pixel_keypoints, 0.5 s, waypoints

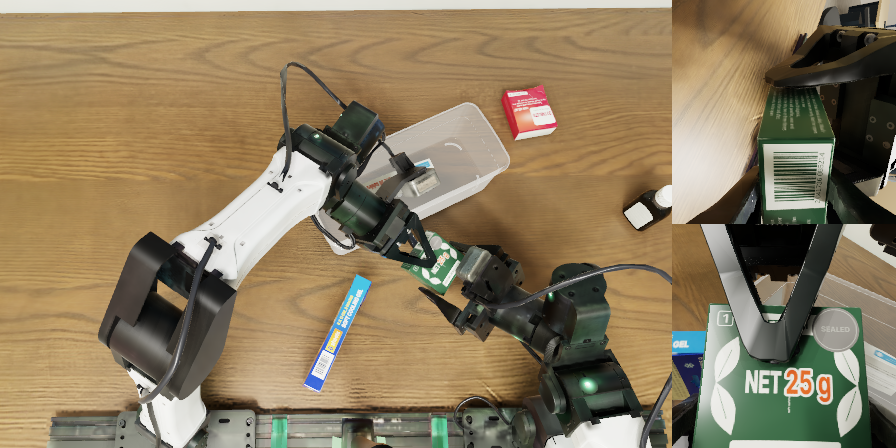R 145 62 760, -72 -42 55, 57 -82 13, 70. L 114 45 748, 77 57 30, 32 7 -95, 26. Camera 900, 0 -32 -95

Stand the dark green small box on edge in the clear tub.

R687637497587614497627523498 L517471497592552501578545495
